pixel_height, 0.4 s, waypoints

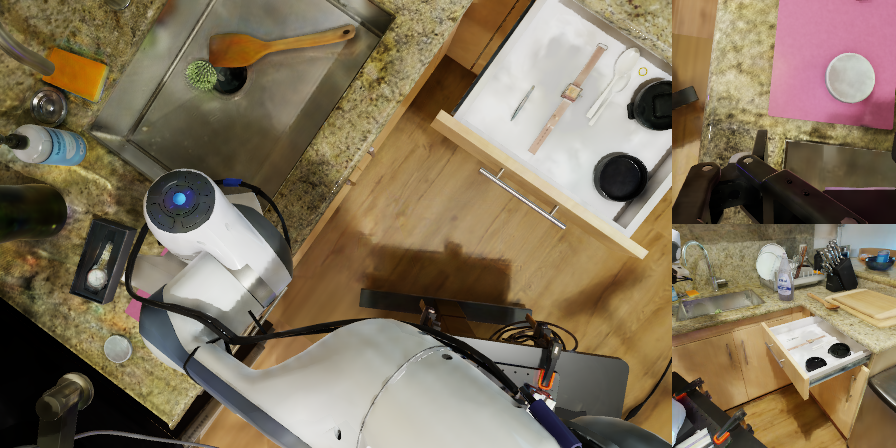R -295 751 -103, -27 92 -27, -87 -11 48, 89. Camera 850, -10 99 -7, 99 10 0

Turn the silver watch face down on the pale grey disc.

R160267068434481517500
